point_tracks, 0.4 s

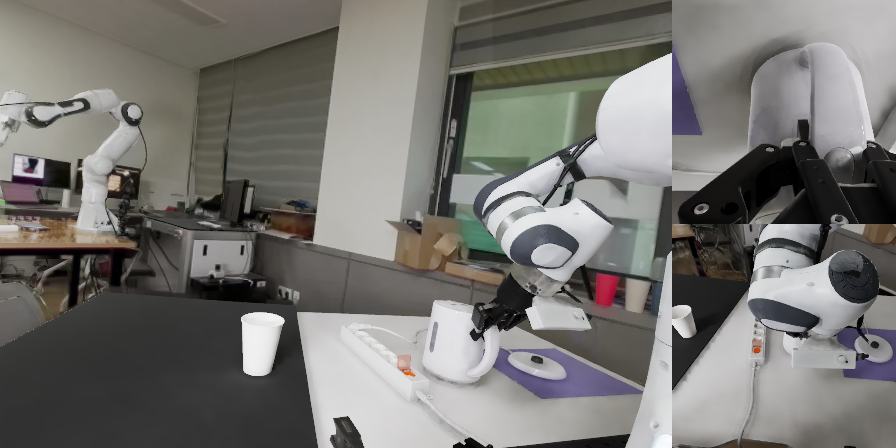R 319 243 782, -34 77 54, -91 -13 -38, 26. Camera 364, 12 -99 -5
0: (514.1, 298.4, 0.717)
1: (488.9, 334.7, 0.790)
2: (473.1, 334.4, 0.773)

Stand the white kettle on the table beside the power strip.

0: (510.3, 300.8, 0.725)
1: (483.5, 335.7, 0.797)
2: (474.3, 336.0, 0.787)
